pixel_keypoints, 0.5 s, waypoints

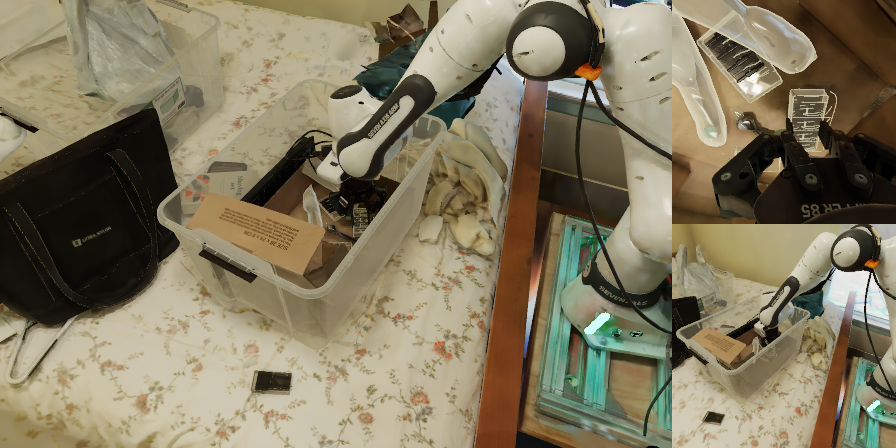R 61 -7 1265, 12 76 64, 99 -11 -6, 35. Camera 994, -1 -65 -76

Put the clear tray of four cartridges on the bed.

R522399448523465451531463453
